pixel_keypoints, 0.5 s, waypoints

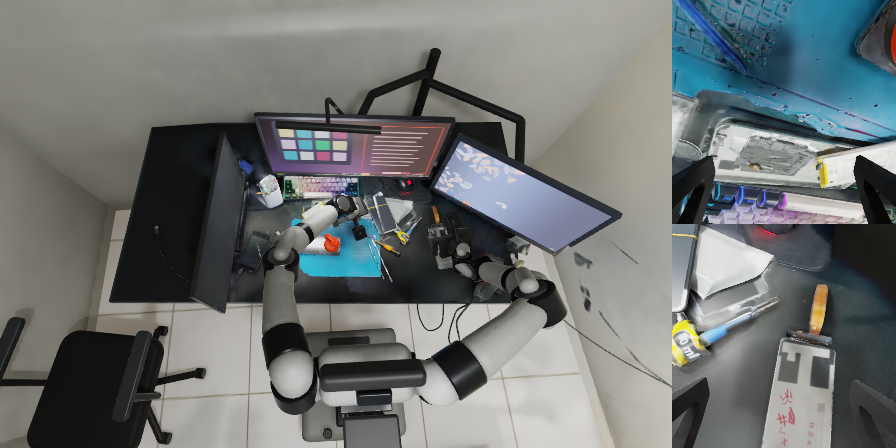R 367 39 1223, -19 -36 91, 96 -28 9, 89. L 33 -32 1300, -14 18 97, -91 37 -20, 89. Camera 1248, -1 -38 -93

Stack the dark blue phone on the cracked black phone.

R623539500590524500621509500 L562492486537499492566484486
